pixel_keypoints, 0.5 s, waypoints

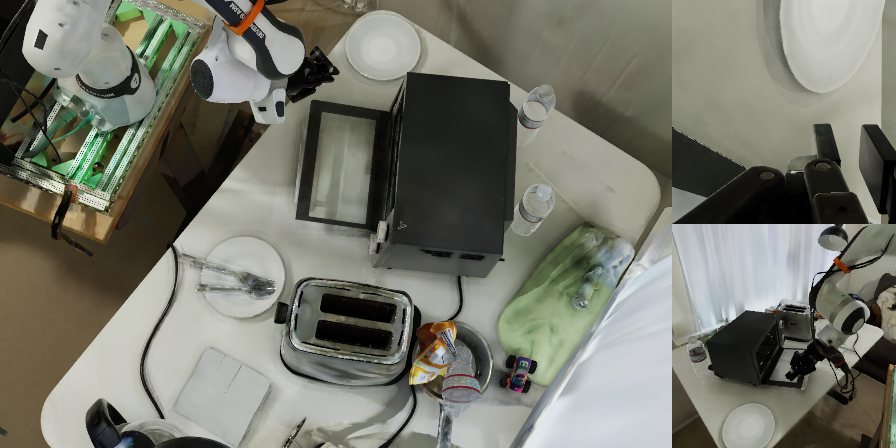R -11 -312 1486, 65 -18 74, 50 -62 -60, 18. Camera 1449, 0 -31 -95

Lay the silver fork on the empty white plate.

R418376412441398430452369439
